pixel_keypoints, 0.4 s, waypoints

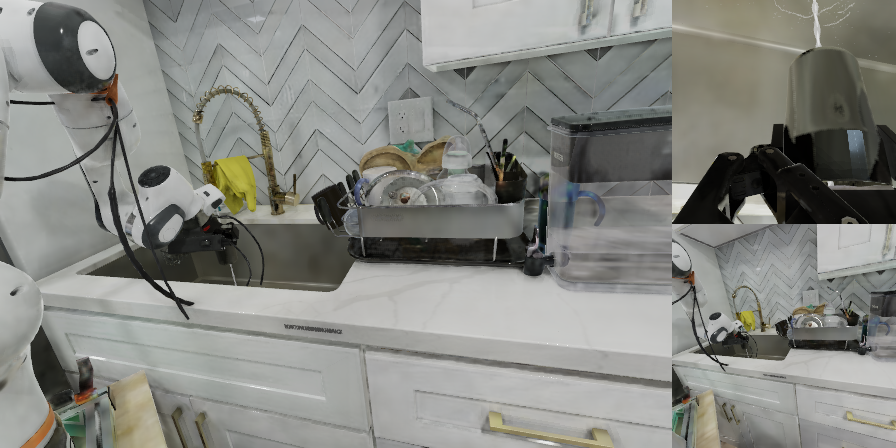R -338 57 1026, 15 47 87, -99 9 12, 68. Camera 323, -12 -94 -33

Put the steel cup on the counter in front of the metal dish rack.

R357504396388532409371534405
